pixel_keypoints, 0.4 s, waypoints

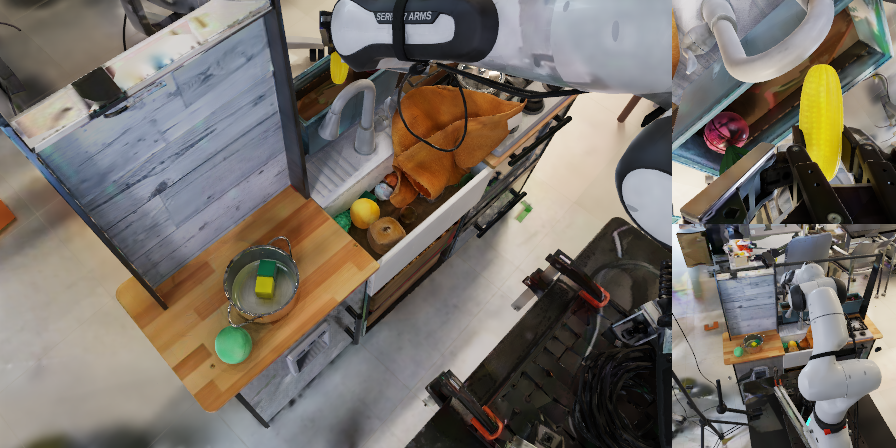R 10 -300 936, -35 12 93, -94 -3 -35, 32. Camera 944, 0 -45 -89

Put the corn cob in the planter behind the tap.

R530191511507239504496236516
